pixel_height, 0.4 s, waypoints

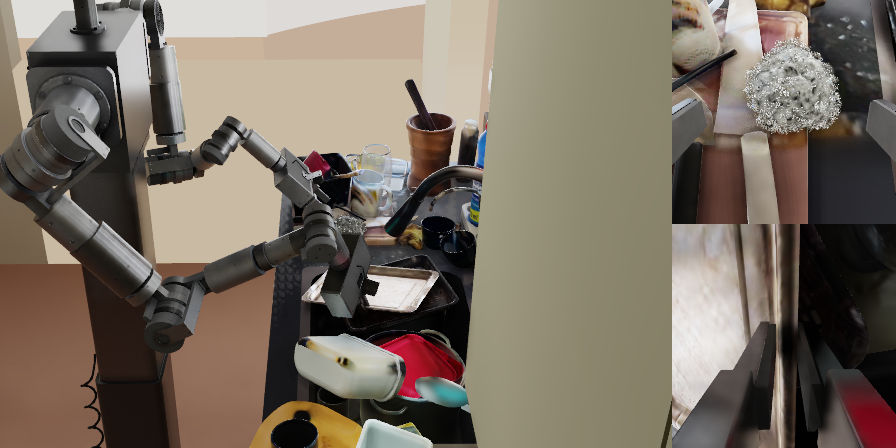R 58 1080 1561, 31 90 32, -29 41 -86, 9. L -23 1028 1906, 69 72 7, 10 0 -99, 80. Camera 1131, 0 49 87, 100 0 0

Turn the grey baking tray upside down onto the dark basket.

R363297074522498490491 L319201115500501500500
